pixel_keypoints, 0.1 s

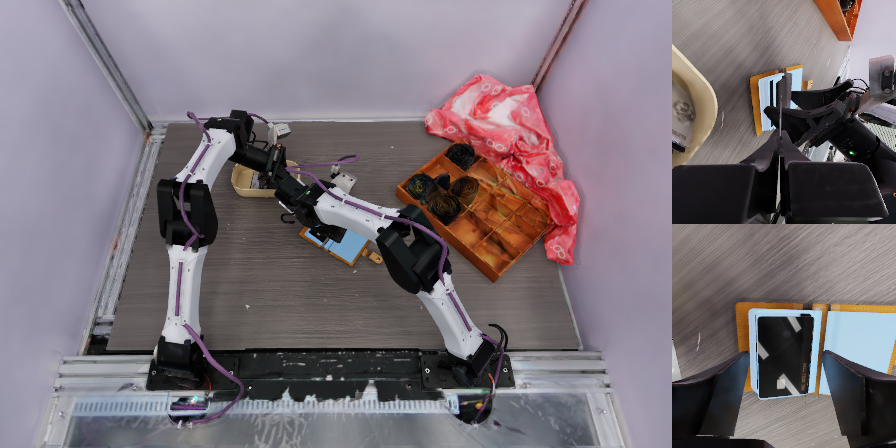R -24 1 1072, 25 -5 97, 86 48 -20, 78. L -109 -94 1053, 87 32 38, 44 -15 -89, 1. Camera 966, -2 -49 -87

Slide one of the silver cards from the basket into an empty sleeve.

R476502501472483501507513502 L414423512458449514456450508
